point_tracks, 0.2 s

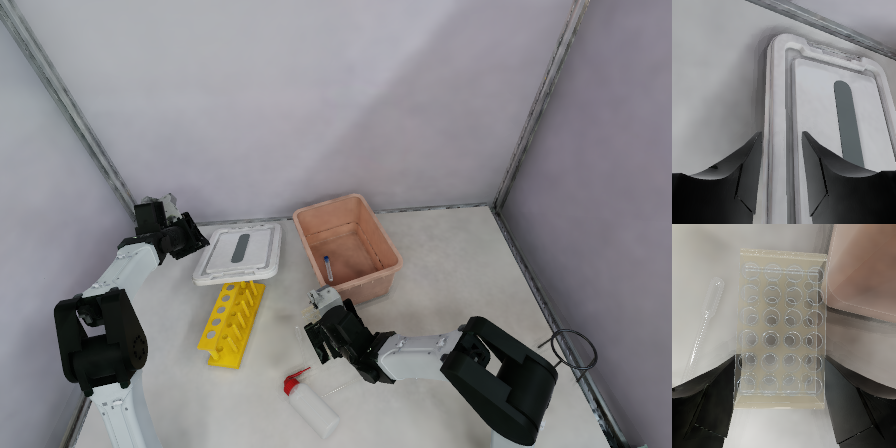R -9 271 877, -39 -7 92, 82 -47 31, 72. L -380 55 987, 7 -13 99, 90 -43 -12, 35. Camera 853, -3 -68 -73
0: (353.5, 353.7, 0.767)
1: (316.5, 344.9, 0.863)
2: (347.6, 323.6, 0.892)
10: (176.7, 252.7, 0.869)
11: (207.3, 239.6, 0.984)
12: (190.3, 248.0, 0.991)

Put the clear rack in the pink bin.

0: (357.6, 363.5, 0.721)
1: (327.8, 348.6, 0.826)
2: (346.5, 336.2, 0.841)
10: (176.6, 252.7, 0.868)
11: (207.2, 239.7, 0.984)
12: (190.4, 248.0, 0.990)
